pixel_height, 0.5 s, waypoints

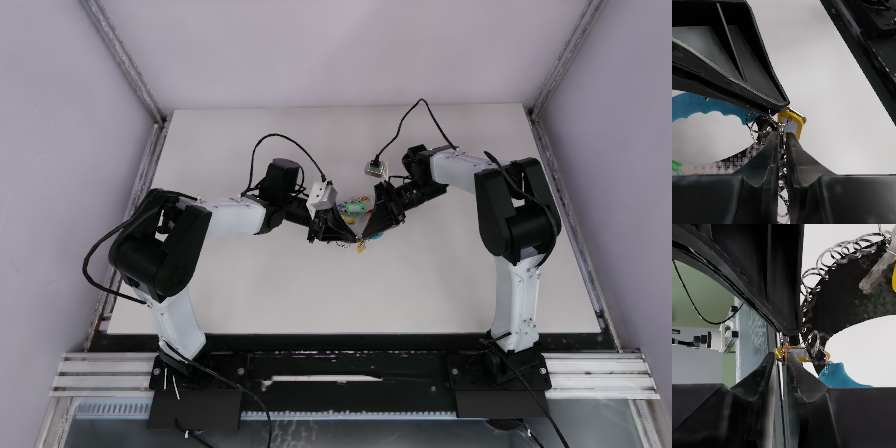R 49 732 394, -92 22 -32, 8 91 40, 3. L 9 734 386, 95 15 -26, -25 -7 -96, 2. Camera 853, -3 87 49, 100 3 0

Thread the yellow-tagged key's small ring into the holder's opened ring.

R368226144496507502497 L350232134505499492498
